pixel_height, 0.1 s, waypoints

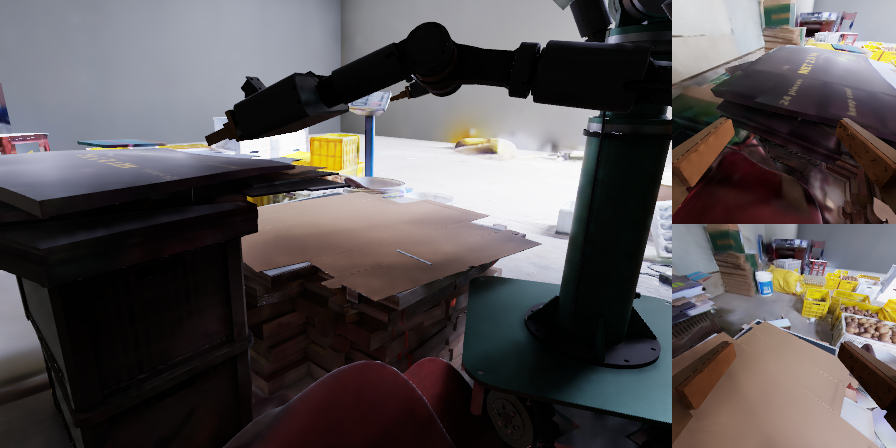R 192 2 1368, -88 35 33, 34 -4 94, 72. L -141 50 579, -87 36 34, 36 0 93, 72. Camera 735, 0 29 96, 100 0 0

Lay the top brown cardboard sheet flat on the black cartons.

L269173626525507482500
